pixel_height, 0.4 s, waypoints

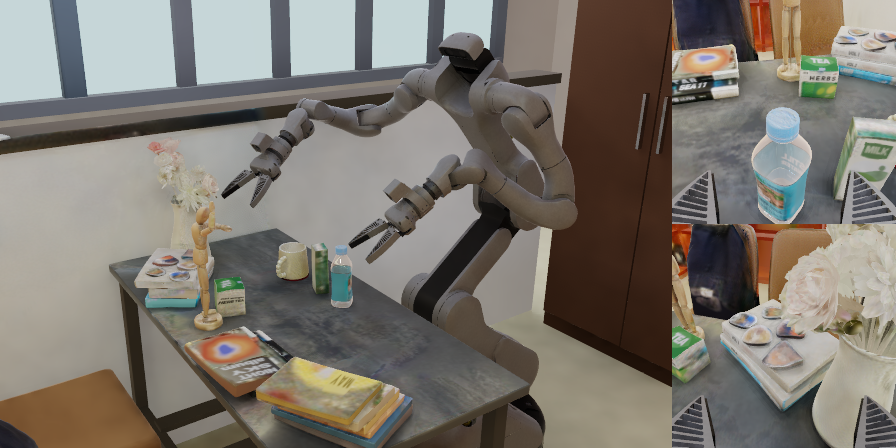R -297 660 2026, -54 57 -61, -75 0 66, 119. L 69 720 1757, -75 58 -31, -38 0 93, 104. Camera 868, 0 34 94, 100 0 0

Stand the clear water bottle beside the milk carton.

R239199208500500500501 L372244164501500500501
